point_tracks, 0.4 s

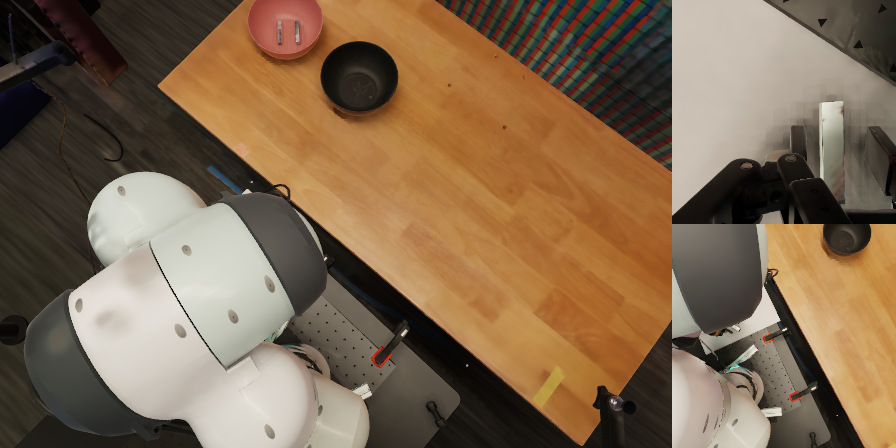R -206 134 1007, 37 26 89, -16 96 -21, 35. Camera 1006, 0 -20 -98
0: (205.3, 277.8, 0.899)
1: (242.4, 273.9, 1.012)
2: (237.1, 299.3, 1.001)

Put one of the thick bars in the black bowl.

0: (202.7, 278.2, 0.900)
1: (239.9, 273.3, 1.014)
2: (234.9, 298.3, 1.003)
